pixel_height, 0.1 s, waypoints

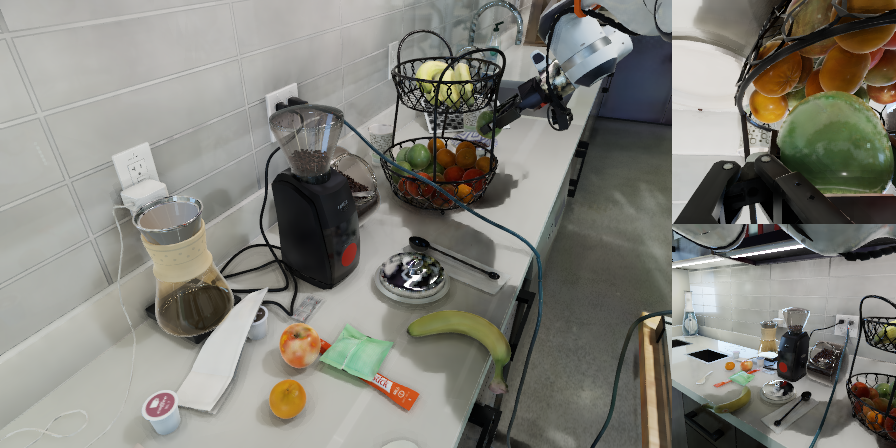R 374 407 1106, -71 65 27, -37 -1 -93, 68. Camera 585, -2 53 85, 100 5 0

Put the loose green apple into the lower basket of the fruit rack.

R454135140503505504461
